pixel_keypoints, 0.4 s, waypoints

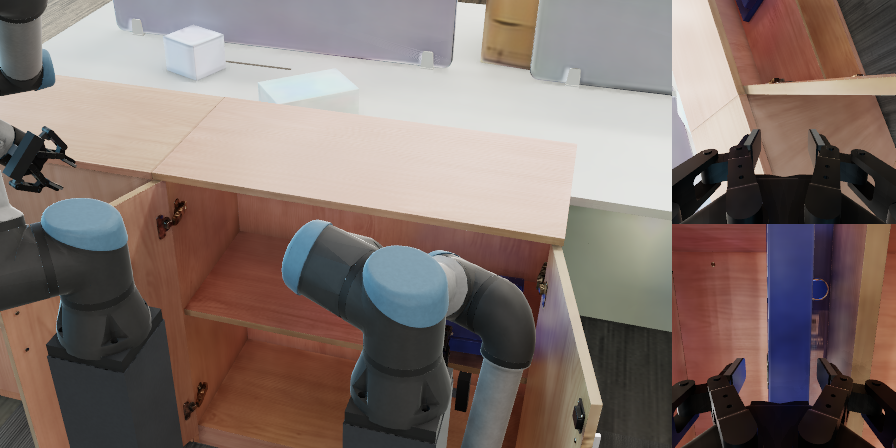R 249 268 1894, 30 -53 80, 0 83 55, 66. L -557 -103 1694, 46 33 82, -50 86 -6, 44. Camera 1336, 0 -83 -55

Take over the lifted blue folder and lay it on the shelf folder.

R594733492609661492607700491 L185395512227441509233429508
